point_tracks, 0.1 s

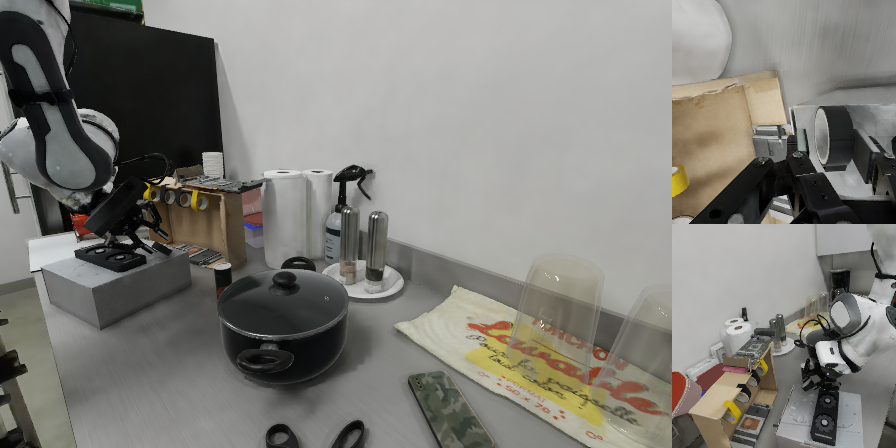R -433 46 808, 40 59 70, -52 77 -36, 33. Camera 441, 3 -95 -30
0: (115.1, 212.6, 0.724)
1: (165.4, 234.6, 0.817)
2: (149.9, 251.9, 0.798)

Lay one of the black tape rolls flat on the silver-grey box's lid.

0: (111.1, 209.3, 0.717)
1: (162.3, 231.9, 0.810)
2: (146.6, 249.3, 0.791)
